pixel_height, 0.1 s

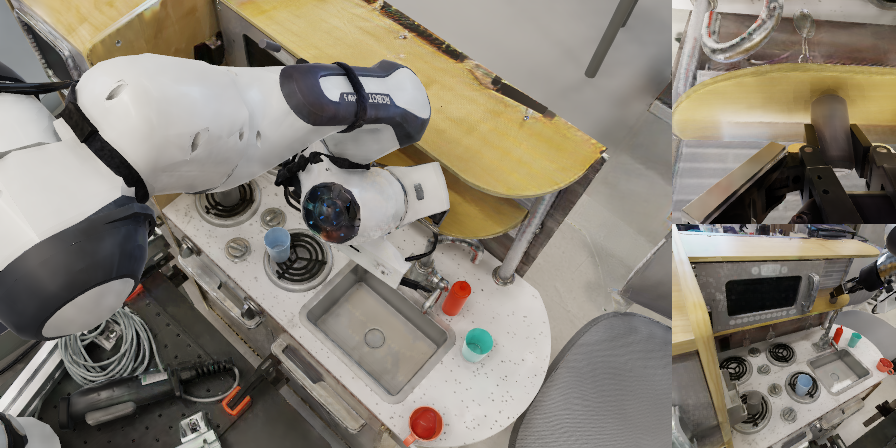R 133 866 532, 39 74 54, -80 -1 60, 27. Camera 1149, 0 88 48, 100 0 0

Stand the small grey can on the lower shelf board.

R426187281499501499473
